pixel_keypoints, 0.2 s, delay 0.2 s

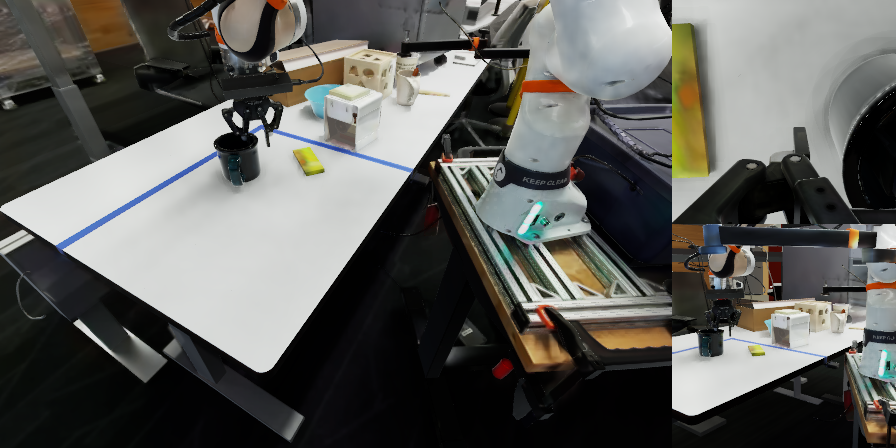R -191 -200 805, 0 75 66, -94 22 -25, 41. Camera 466, 1 -75 -66

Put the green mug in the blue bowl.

R413310508431379507410385509
